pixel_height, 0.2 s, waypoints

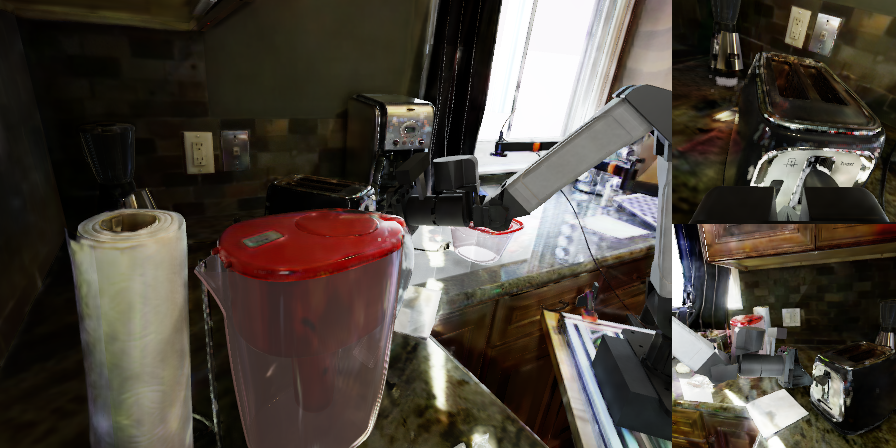R 96 285 708, -79 22 57, 53 -21 82, 0. Camera 401, 1 37 93, 100 -4 0

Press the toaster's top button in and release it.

R376228117501499501500
